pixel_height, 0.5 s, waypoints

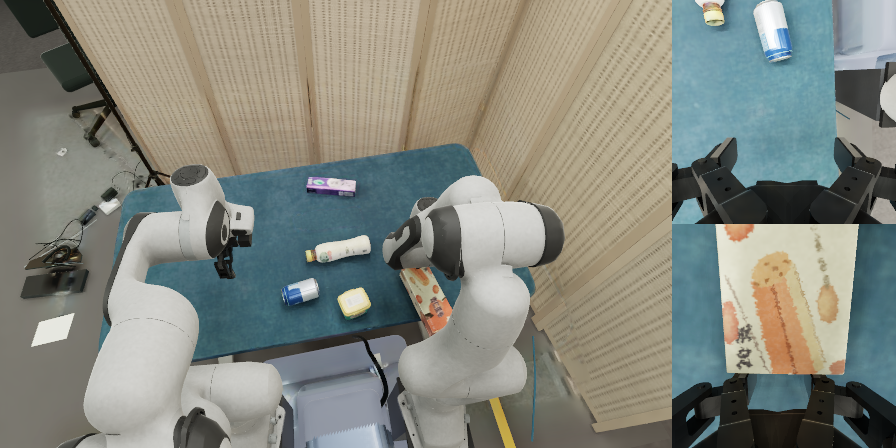R 235 1145 599, 1 100 1, -94 1 -34, 43. L -280 872 469, 1 100 -2, 6 -2 -100, 85. Camera 1176, -1 83 55, 100 2 0

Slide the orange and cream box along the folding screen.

R414266033499499501501
